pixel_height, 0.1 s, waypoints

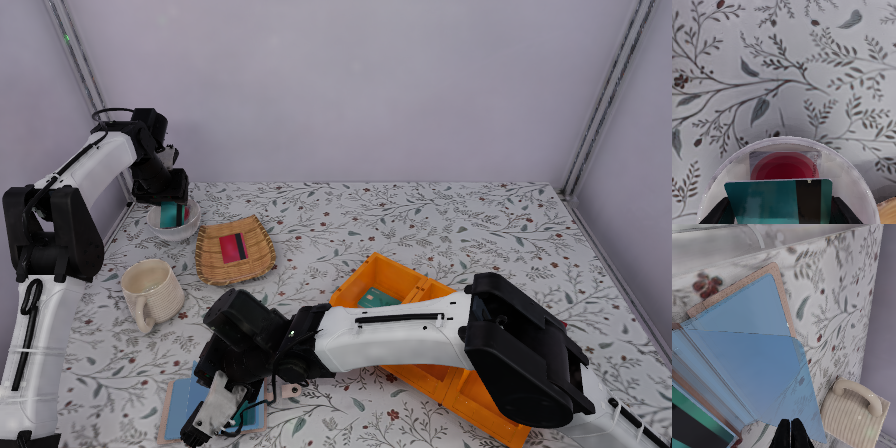R -216 611 348, -73 67 16, -65 -75 14, 0. L -385 581 772, -3 90 43, 100 2 2, 54. Camera 668, -1 65 76, 100 2 0

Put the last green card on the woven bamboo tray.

R205378057500500500500 L174206073496503499497
